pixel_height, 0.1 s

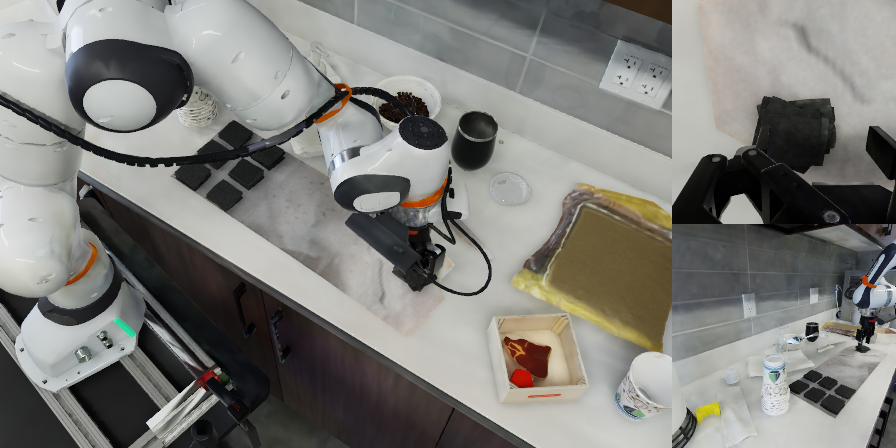R 129 1000 606, 2 100 -1, -69 2 72, 73. Camera 1043, 0 82 57, 100 0 0

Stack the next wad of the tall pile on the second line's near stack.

R415262038501499502499
